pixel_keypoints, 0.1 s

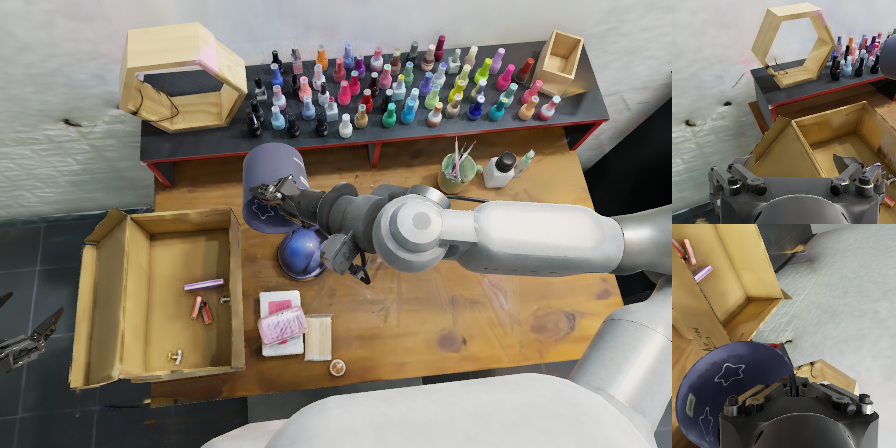R -135 -54 753, -75 -21 63, -45 -54 -71, 5. L -470 123 714, 22 -54 81, 96 26 -9, 89. Camera 1070, 0 -34 -94

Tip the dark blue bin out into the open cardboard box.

R480477466430468468422456474
